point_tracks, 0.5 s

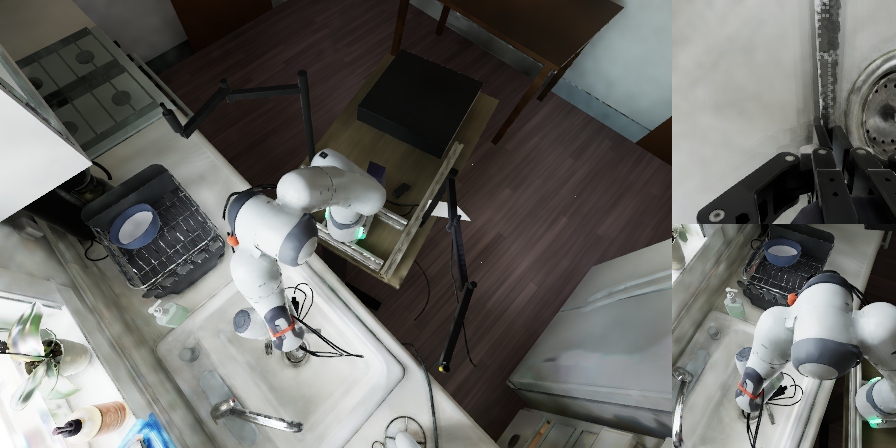R -173 416 1240, 31 38 87, 1 92 -40, 9. Camera 1131, 0 -39 -92
0: (277.0, 328.3, 1.135)
1: (291.6, 327.2, 1.245)
2: (291.3, 335.0, 1.234)

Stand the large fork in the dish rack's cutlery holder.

0: (273.9, 327.1, 1.087)
1: (289.5, 327.0, 1.196)
2: (289.3, 332.6, 1.188)
